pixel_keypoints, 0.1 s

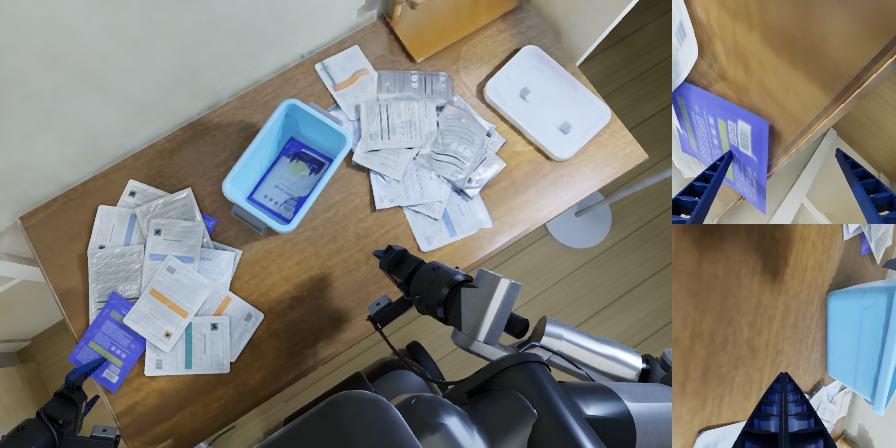R 84 60 934, -50 -24 83, -58 -62 -53, 0. L -492 323 976, 22 -33 92, -33 86 39, 101. Camera 1009, 0 -21 -98

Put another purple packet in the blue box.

R581576500545550500539541500 L207808498250776498257712499
